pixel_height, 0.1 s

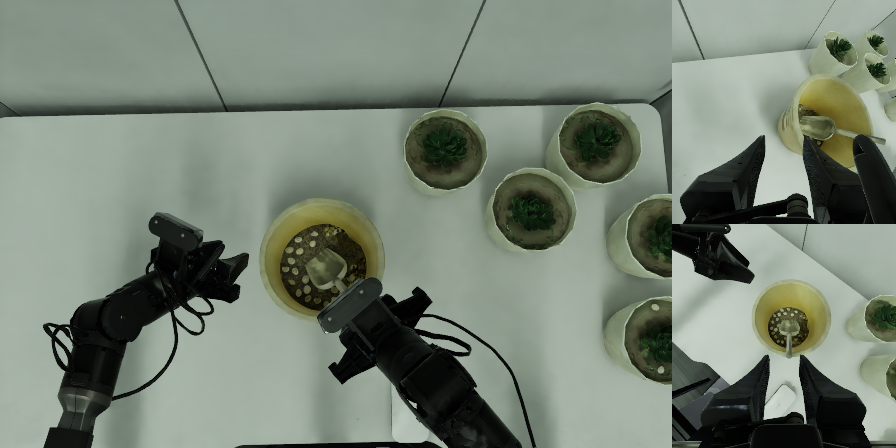R 30 866 21, -31 88 36, 75 0 66, 32. L -155 954 106, 52 74 43, 84 -35 -41, 41. Camera 1146, 0 99 16, 100 0 0

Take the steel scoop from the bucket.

R361317260496499496499 L234250189501499498499
